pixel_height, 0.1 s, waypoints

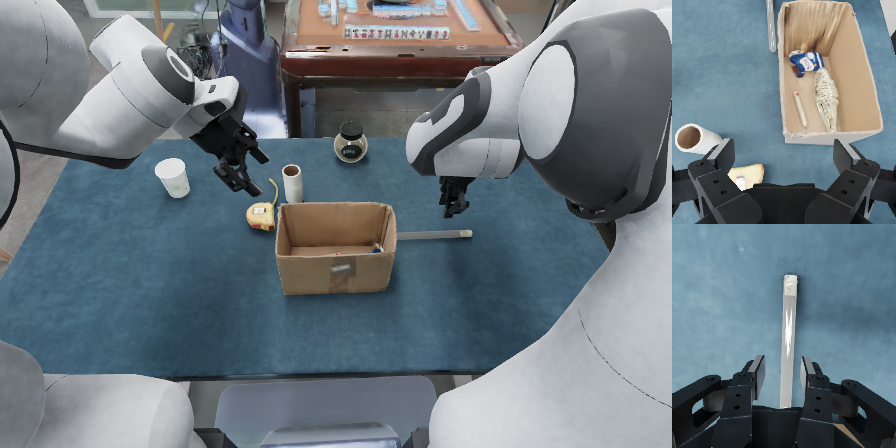R 259 659 584, 2 100 4, 7 4 -100, 32. L -138 542 552, 54 84 -1, -2 0 -100, 84. Camera 779, 1 78 62, 100 -2 0

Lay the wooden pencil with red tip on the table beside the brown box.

R436195171500483499499 L261175237500500501501
